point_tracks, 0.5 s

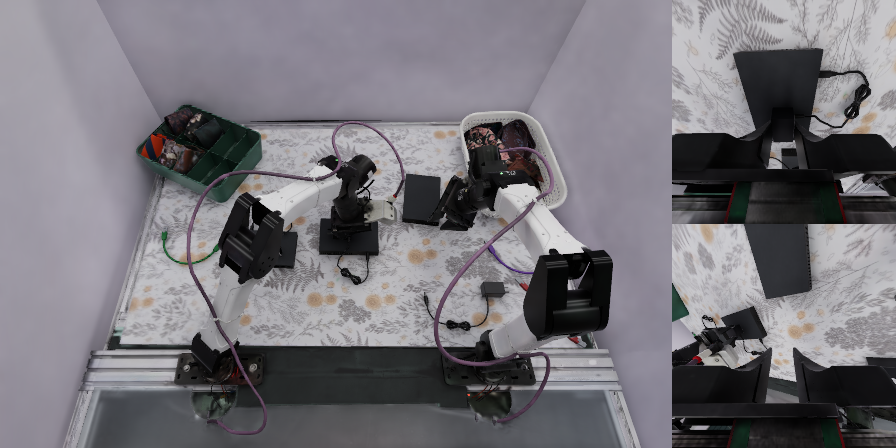R 249 -8 963, -27 14 95, 85 51 17, 32. L 22 18 1046, 25 52 82, -5 85 -52, 32. Camera 950, -2 -52 -85
0: (467.5, 212.4, 0.849)
1: (430.0, 215.1, 0.959)
2: (447.1, 225.9, 0.967)
10: (332.6, 205.4, 0.947)
11: (343.9, 239.3, 1.032)
12: (344.7, 222.4, 1.059)

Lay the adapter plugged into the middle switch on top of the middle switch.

0: (467.5, 212.4, 0.849)
1: (430.0, 215.1, 0.959)
2: (447.1, 225.9, 0.968)
10: (330.2, 204.3, 0.951)
11: (342.6, 232.4, 1.044)
12: (342.7, 225.9, 1.054)
